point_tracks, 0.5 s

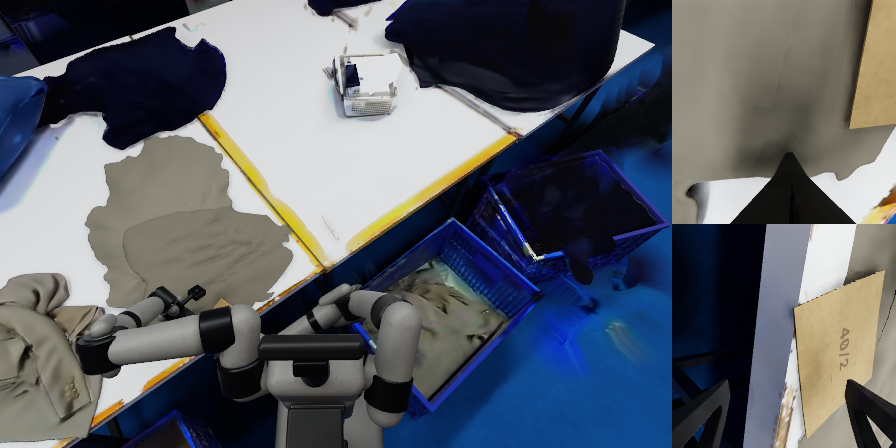R -339 352 1228, -57 -2 82, -52 -76 -38, 74. L -499 333 1221, 2 55 84, 83 46 -32, 0. Camera 1220, -1 -55 -83
0: (248.7, 338.4, 1.130)
1: (243.9, 337.6, 1.246)
2: (226.3, 319.4, 1.210)
10: (172.8, 311.1, 1.121)
11: (189.0, 325.2, 1.218)
12: (184.8, 321.9, 1.225)

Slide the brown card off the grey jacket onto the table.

0: (247.6, 338.3, 1.128)
1: (242.2, 337.0, 1.244)
2: (224.8, 319.1, 1.207)
10: (172.9, 312.6, 1.124)
11: (188.9, 326.8, 1.221)
12: (184.8, 323.5, 1.227)
